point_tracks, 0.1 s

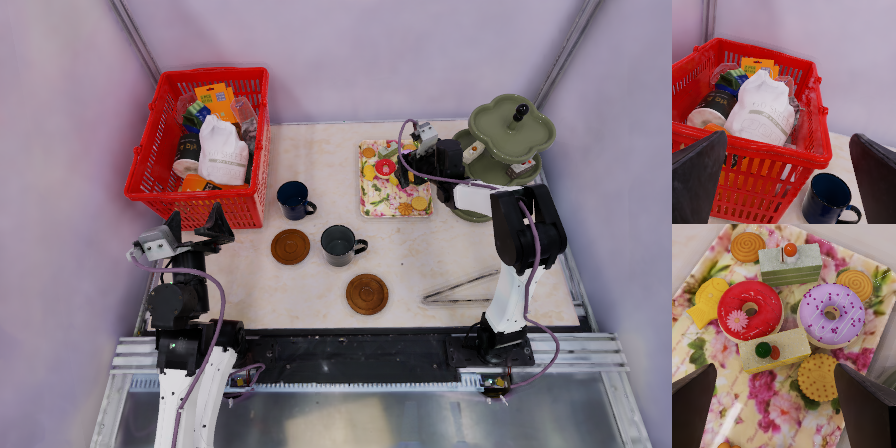R 211 -166 1071, -40 -48 78, 89 -41 21, 83. L -275 -24 723, -17 -97 19, 96 -21 -21, 86. Camera 954, -4 -49 -87
0: (434.5, 183.0, 0.978)
1: (393.9, 173.3, 1.060)
2: (424.1, 159.9, 1.082)
10: (200.8, 272.9, 0.700)
11: (219.2, 206.1, 0.712)
12: (171.5, 217.6, 0.734)

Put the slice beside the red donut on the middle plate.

0: (433.3, 182.8, 0.982)
1: (393.0, 173.0, 1.064)
2: (423.3, 159.5, 1.085)
10: (200.8, 272.9, 0.700)
11: (219.1, 206.0, 0.712)
12: (171.4, 217.6, 0.734)
